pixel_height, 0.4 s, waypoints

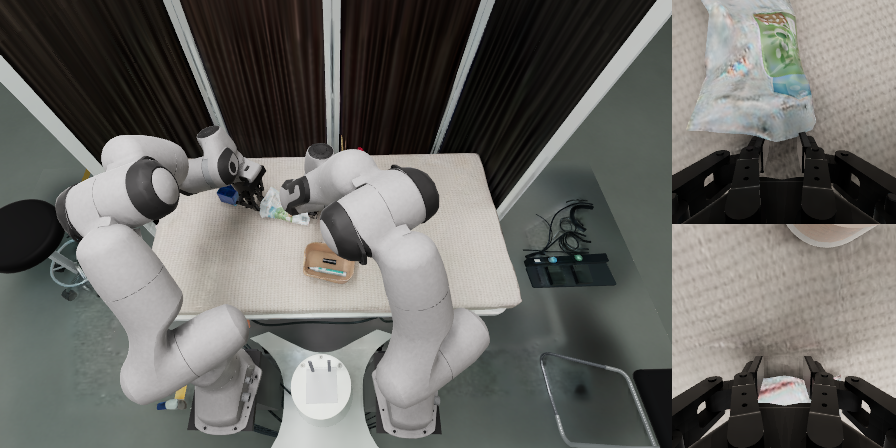R -60 1102 665, -8 100 3, -24 1 -97, 36. L -262 1096 688, 29 95 -14, -39 -2 -92, 27. Camera 1130, 1 87 48, 100 -1 0

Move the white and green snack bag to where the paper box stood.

R311207048499500499499 L263199059501500498501
